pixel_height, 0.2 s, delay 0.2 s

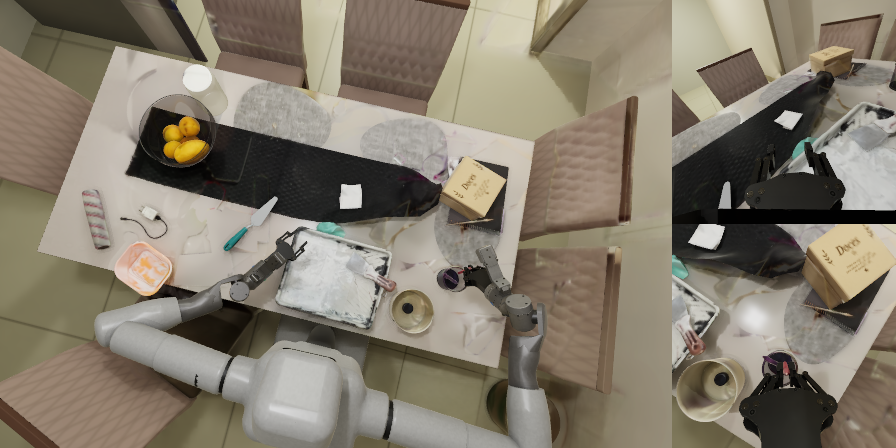R 421 1127 43, -16 87 47, 93 -3 37, 8. L -123 1163 145, 69 27 67, 65 18 -74, 45. Camera 1354, 0 99 16, 100 0 0

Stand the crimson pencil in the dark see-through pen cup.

R463270177499500501492 L299238191500500500501
